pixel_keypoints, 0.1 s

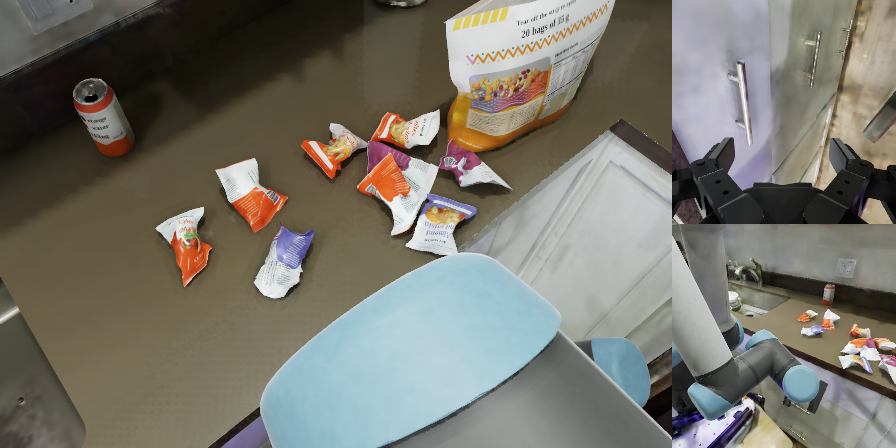R 126 232 818, -59 27 76, 54 83 12, 85. Camera 746, -1 -52 -85

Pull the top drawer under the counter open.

R655738501568701500607789500
